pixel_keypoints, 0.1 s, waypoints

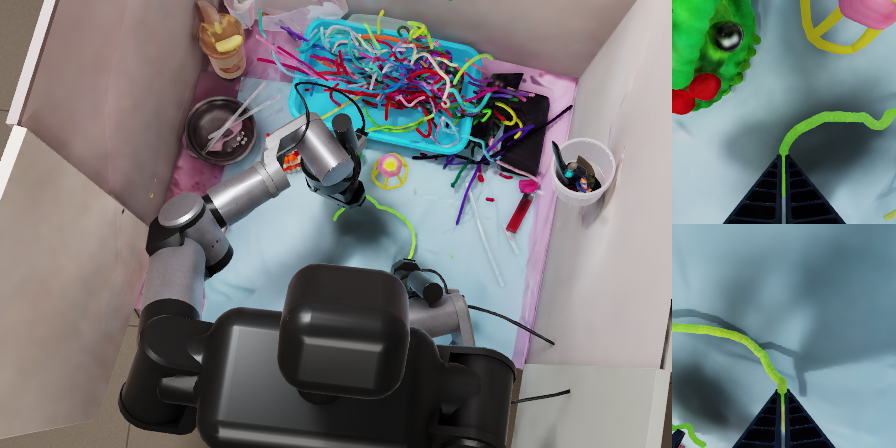R 106 116 1677, -13 -15 98, -16 98 13, 5. L 14 -40 1701, 18 29 94, 87 41 -29, 5. Camera 1706, 0 -15 -99

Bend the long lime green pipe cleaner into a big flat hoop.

R564607500553579500551593500 L495441500515475499499465501
